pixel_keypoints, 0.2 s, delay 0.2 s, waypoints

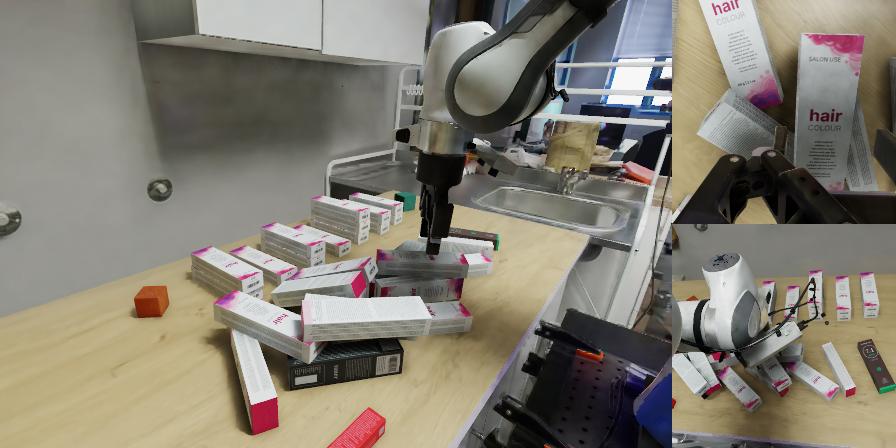R 170 33 654, -3 92 40, -6 40 -92, 67. Camera 365, 2 -94 -35

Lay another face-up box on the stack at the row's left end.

R594466533583540531591576526
